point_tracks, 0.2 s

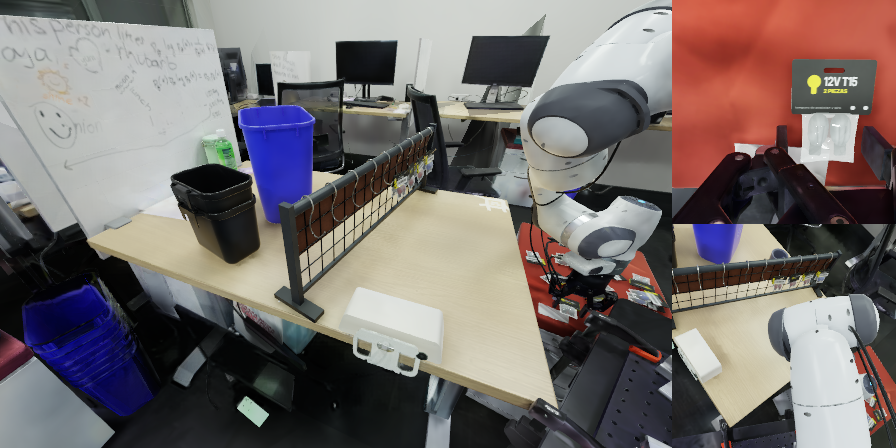R 664 242 768, 1 84 54, 83 30 -48, 58. Camera 460, -1 -84 -54
0: (589.0, 278.0, 0.703)
1: (551.5, 302.8, 0.786)
2: (585.5, 315.0, 0.749)

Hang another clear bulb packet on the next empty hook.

0: (589.0, 279.0, 0.704)
1: (558.4, 306.0, 0.780)
2: (578.2, 313.1, 0.758)
